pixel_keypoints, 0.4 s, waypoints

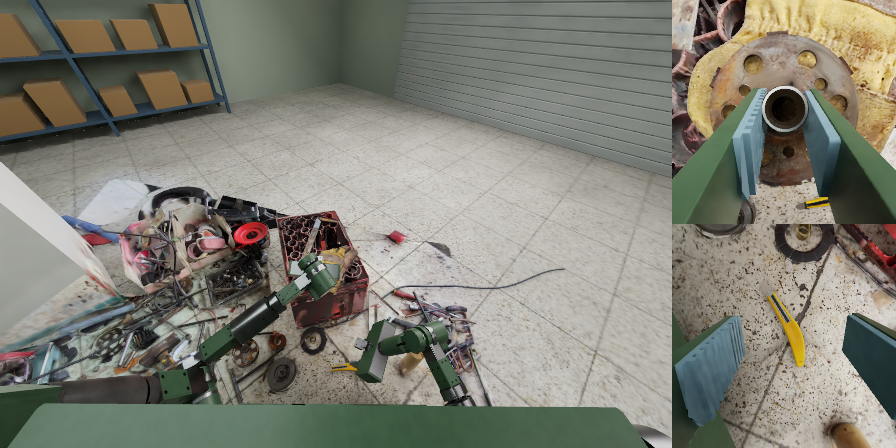R 71 423 741, -39 54 75, 42 -62 67, 60. L -61 186 827, 3 33 94, 100 7 -5, 21. Base. Camera 1007, 1 -73 -68

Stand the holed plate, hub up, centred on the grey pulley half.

R541687500516715495526674504 L475569435484577443479576444 B500500500
